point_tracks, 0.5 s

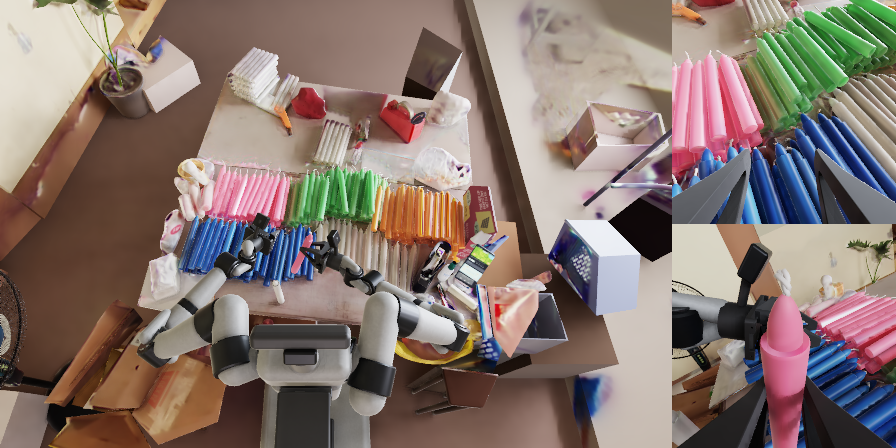R -103 77 1288, -91 -37 20, 39 -55 74, 22. L -224 20 1364, 41 -43 80, 86 47 -20, 46. Camera 1376, 2 -48 -88
0: (337.8, 261.8, 1.265)
1: (301.7, 251.3, 1.273)
2: (307.4, 243.7, 1.304)
10: (251.2, 245.9, 1.267)
11: (279.4, 234.1, 1.357)
12: (263.6, 225.2, 1.370)

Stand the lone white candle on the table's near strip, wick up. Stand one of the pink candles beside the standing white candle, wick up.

0: (338.3, 280.4, 1.256)
1: (302.1, 272.4, 1.274)
2: (306.2, 265.0, 1.294)
10: (257.7, 241.6, 1.284)
11: (281.3, 232.9, 1.387)
12: (265.9, 227.7, 1.400)
